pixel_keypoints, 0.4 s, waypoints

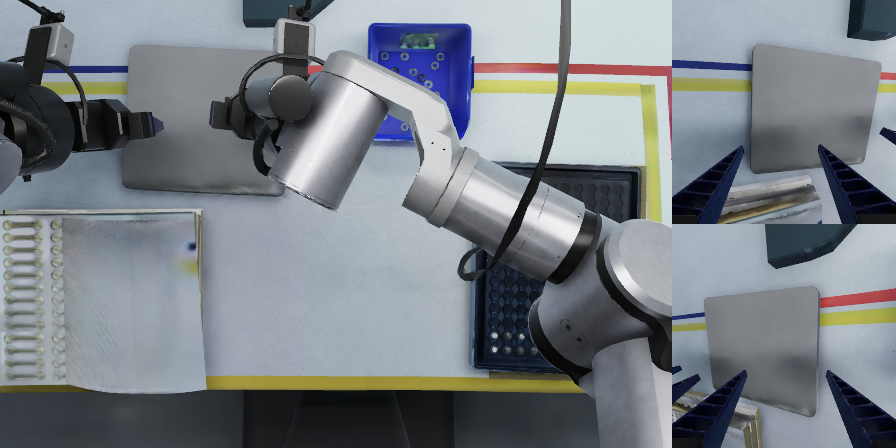R -88 -135 773, -31 -26 91, 94 6 34, 90. L -262 -122 770, 25 -22 94, 96 -3 -26, 84. Camera 848, -2 -2 -100

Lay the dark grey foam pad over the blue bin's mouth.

R454356501388332501470348500 L232349509334337505259341508
